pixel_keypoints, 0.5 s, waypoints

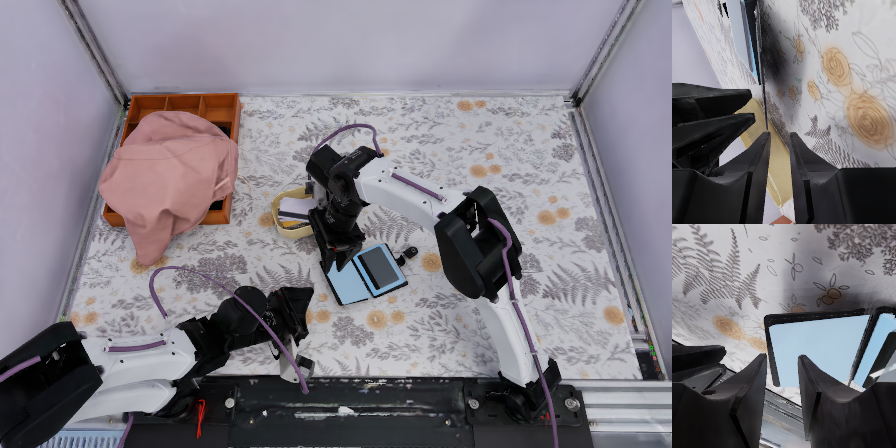R -8 79 1001, -29 61 73, 88 -14 46, 24. L -55 141 969, 78 -8 62, -44 64 63, 15. Camera 964, -2 -50 -87

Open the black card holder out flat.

R542484513516541518526538509 L417627500468616499474604502
